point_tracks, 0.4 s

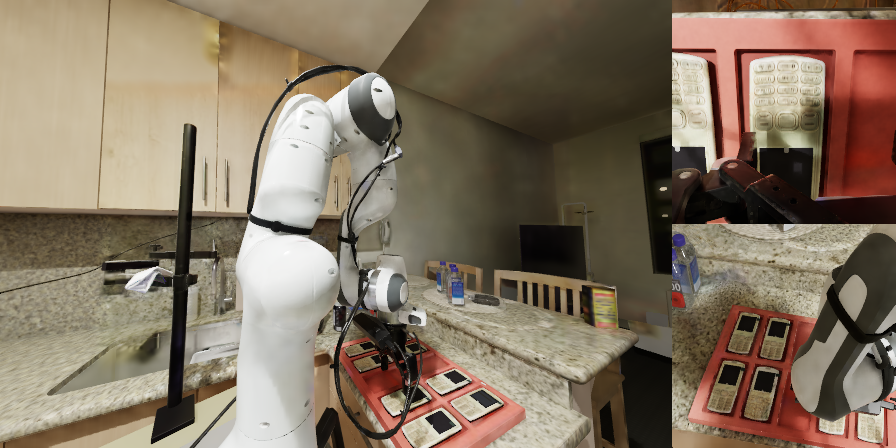R 164 435 522, 2 100 -6, -39 6 92, 86. Camera 467, -1 -100 5
0: (393.3, 335.8, 0.530)
1: (409.0, 395.2, 0.474)
2: (383.2, 368.1, 0.571)

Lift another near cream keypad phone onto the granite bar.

0: (398.1, 348.7, 0.504)
1: (415.7, 413.0, 0.449)
2: (386.7, 381.6, 0.546)
